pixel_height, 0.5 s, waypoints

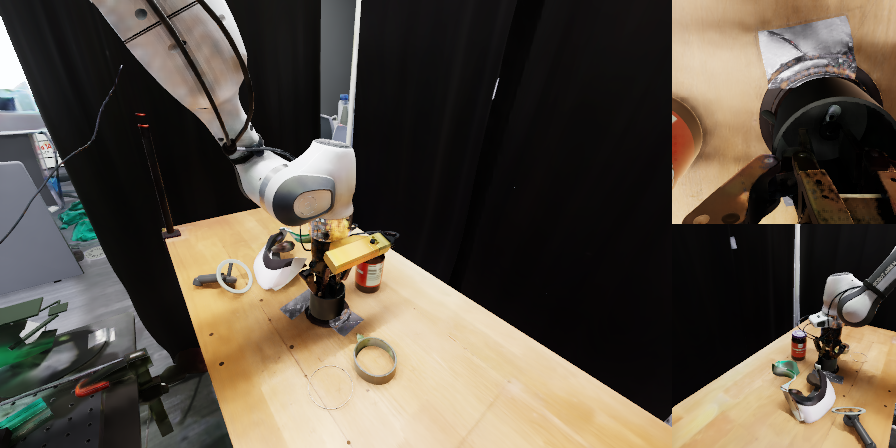R -1 438 492, 0 100 1, -80 1 -60, 27. Camera 480, 2 46 89, 100 -4 0

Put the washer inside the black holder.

R328260139499500501542
